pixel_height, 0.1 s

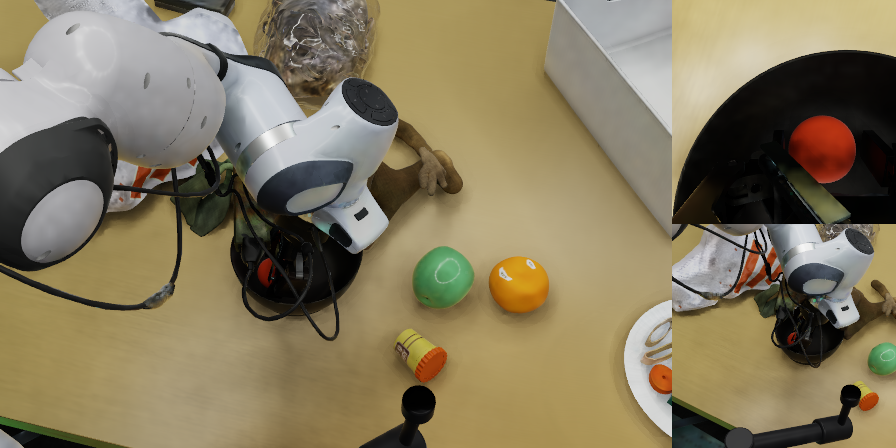R -81 1103 719, -34 94 -3, -7 0 100, 56. Camera 1124, 0 81 59, 100 0 0

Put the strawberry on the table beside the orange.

R275272023500500500501
